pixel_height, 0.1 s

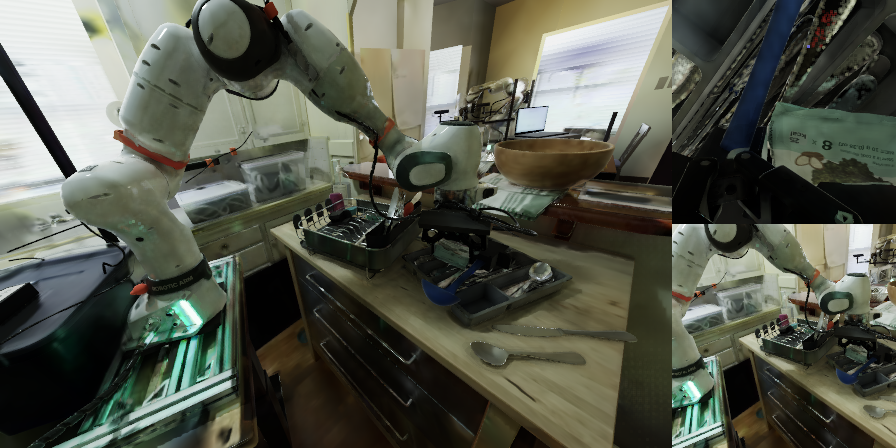R 279 376 504, 10 99 5, -84 5 55, 84. Camera 444, -5 43 90, 99 10 0

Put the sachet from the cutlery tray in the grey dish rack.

R452260059500500500500
